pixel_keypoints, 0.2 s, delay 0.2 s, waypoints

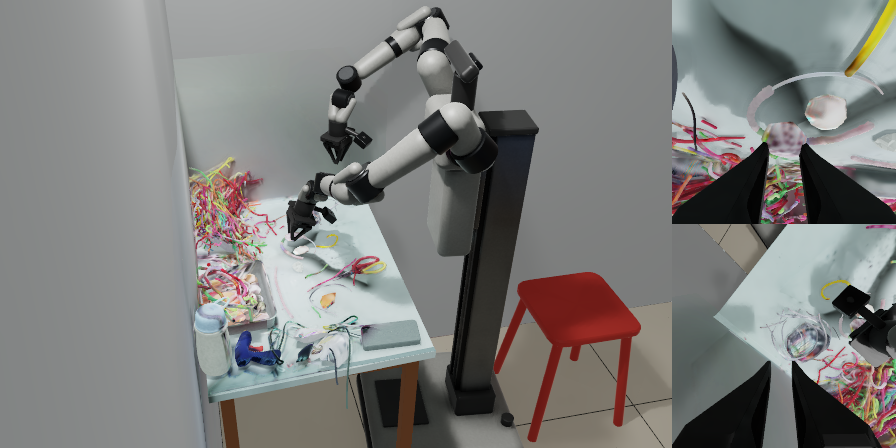R 6 -199 2176, 0 82 57, -53 48 -70, 21. L -132 33 2155, -36 78 51, 28 61 -74, 29. Camera 1280, 0 -83 -56

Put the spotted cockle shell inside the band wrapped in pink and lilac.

R502351500506398501497409498 L470476502458529505456517502
